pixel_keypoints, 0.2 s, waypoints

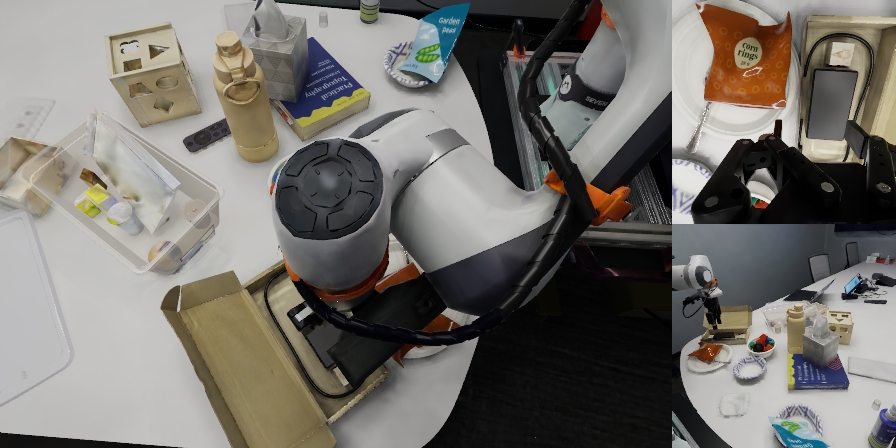R 8 118 547, 4 41 91, -80 56 -22, 68. Camera 666, 0 -46 -89

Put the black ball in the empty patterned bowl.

R495498570522519557476575555
